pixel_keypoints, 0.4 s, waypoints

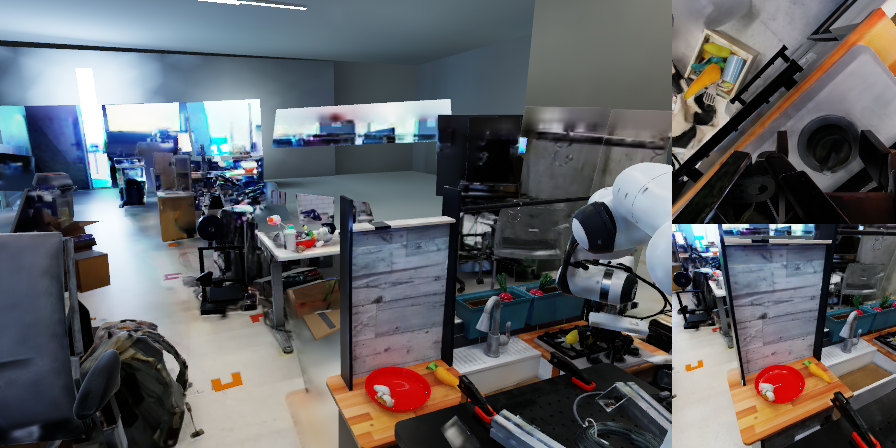R 814 419 1183, 0 97 23, -91 -10 41, 56. Camera 691, 0 -97 -24

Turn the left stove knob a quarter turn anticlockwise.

R766646504776703503743693506
